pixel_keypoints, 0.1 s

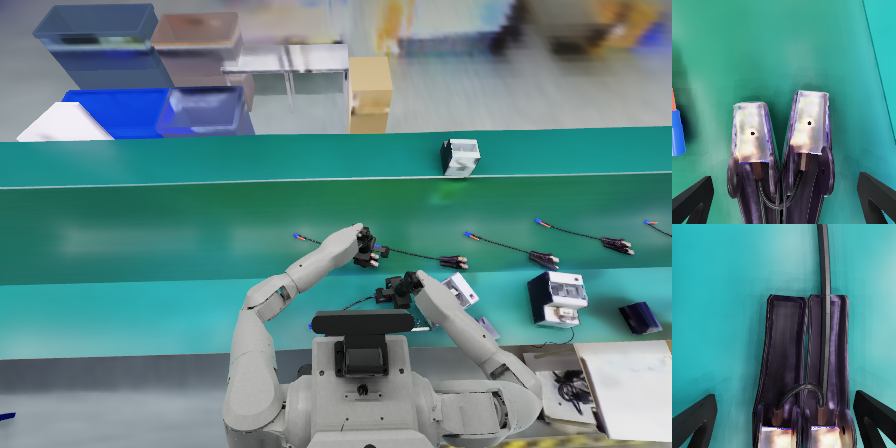R 230 304 1283, -26 50 82, -21 -86 46, 85. L 135 144 1366, 21 52 83, -30 84 -45, 89. Camera 1290, 0 -49 -87

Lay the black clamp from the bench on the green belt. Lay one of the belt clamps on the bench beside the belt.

R568593503559624506553592501 L528530502528564504535535500
